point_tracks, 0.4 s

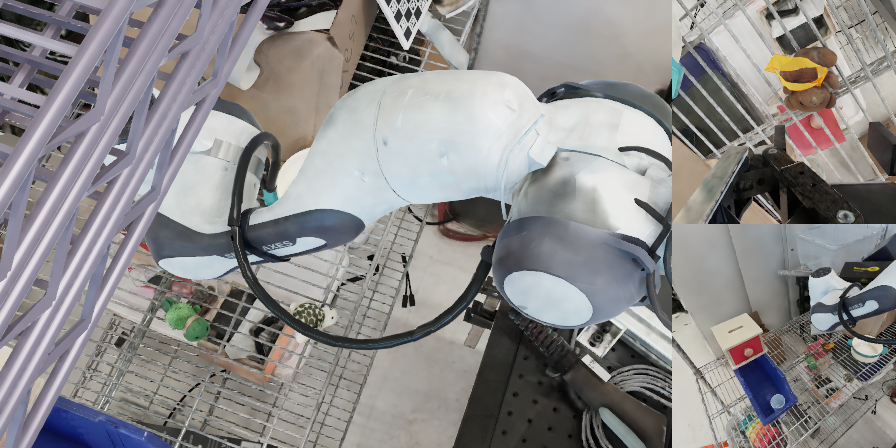R -209 -13 1187, 0 28 96, -80 57 -17, 64. Camera 1111, 0 -45 -89
0: (165.5, 186.0, 1.072)
1: (207.3, 197.1, 1.195)
2: (155.6, 232.6, 1.180)

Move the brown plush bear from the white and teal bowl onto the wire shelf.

0: (169.0, 165.9, 1.001)
1: (224.0, 175.3, 1.124)
2: (152.9, 224.2, 1.107)
